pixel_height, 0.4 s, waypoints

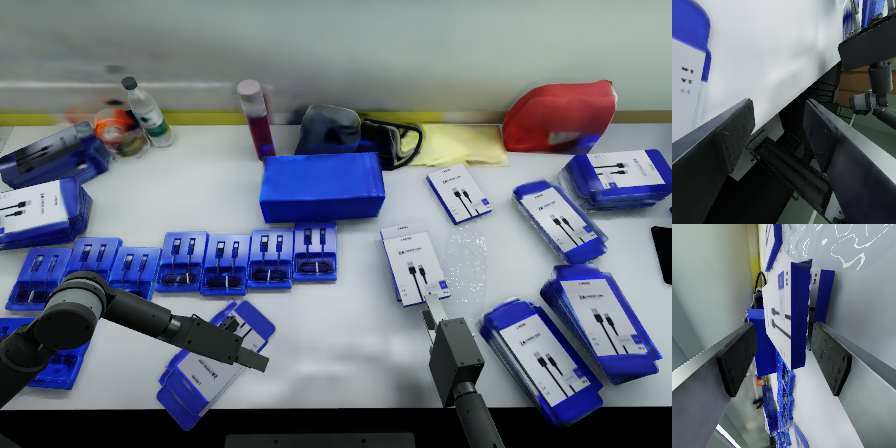R 190 724 189, -15 35 93, 6 94 -34, 45. L -149 708 89, 70 68 -23, 65 -73 -21, 40. Camera 800, 0 89 47, 100 0 0

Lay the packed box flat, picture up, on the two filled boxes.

R433299078500494500499 L254361092500500500499
